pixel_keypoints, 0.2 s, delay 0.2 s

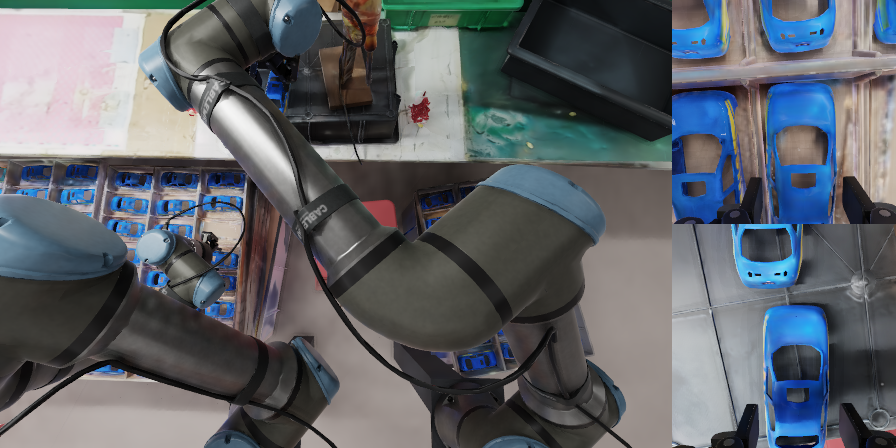R -136 -301 673, 2 18 98, 99 12 -4, 56. L -363 106 946, 1 18 98, 8 -98 18, 56. Camera 758, -2 -18 -98

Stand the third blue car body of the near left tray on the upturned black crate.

R415263424412322438453325438 L363547500382547495381558505
